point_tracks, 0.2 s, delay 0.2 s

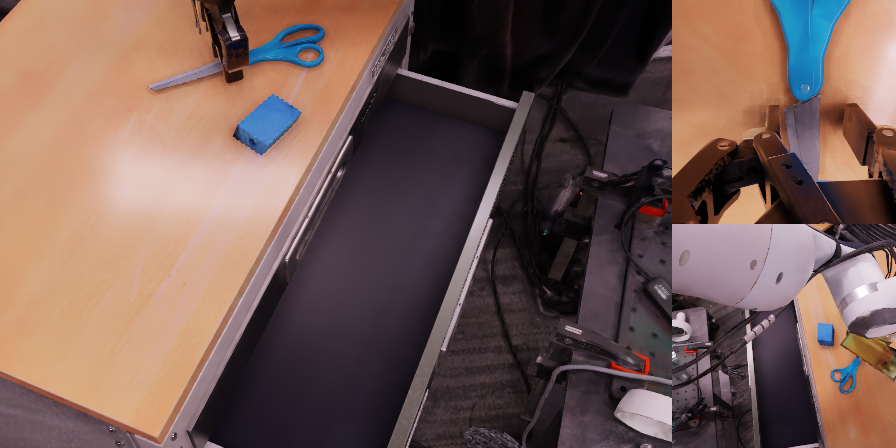R -131 -196 977, 0 58 82, 38 75 -53, 41. Camera 713, 0 -56 -83
0: (214.0, -21.0, 0.879)
1: (218.9, 45.0, 0.994)
2: (234.8, 77.8, 0.961)

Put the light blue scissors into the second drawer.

0: (210.2, -22.0, 0.879)
1: (220.6, 53.4, 0.984)
2: (225.8, 64.6, 0.973)
